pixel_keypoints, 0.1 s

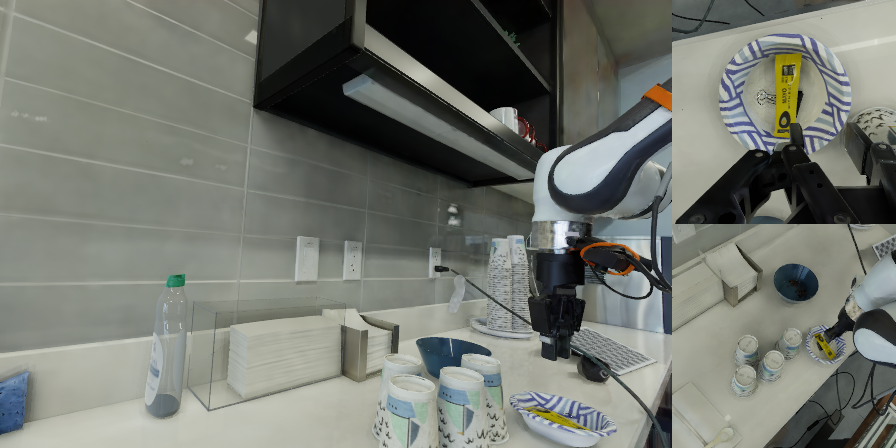R 372 215 551, -9 99 -8, -86 -12 -50, 38. Camera 283, 6 -99 8

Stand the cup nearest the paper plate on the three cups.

R692567512704669524678676498
